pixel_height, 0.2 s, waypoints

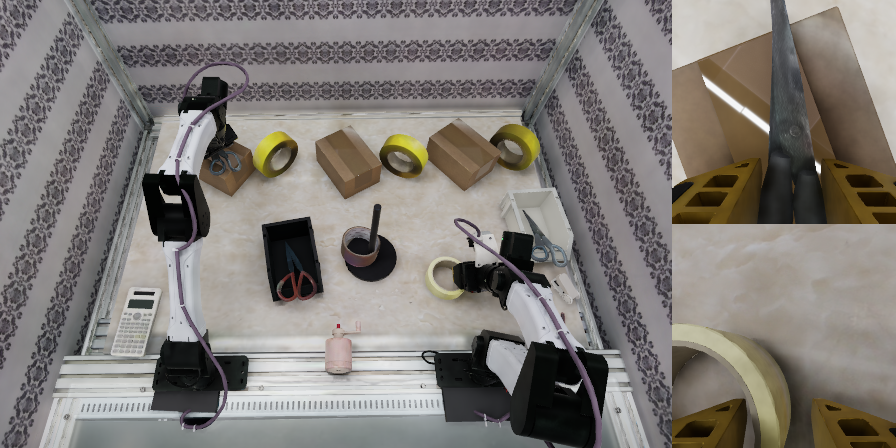R 300 925 391, -21 84 49, 97 14 17, 31. L -335 862 722, -29 90 34, 78 1 63, 29. Camera 961, -1 87 49, 100 1 0

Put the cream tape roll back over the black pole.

R467272036500500500496 L213148099500500500471
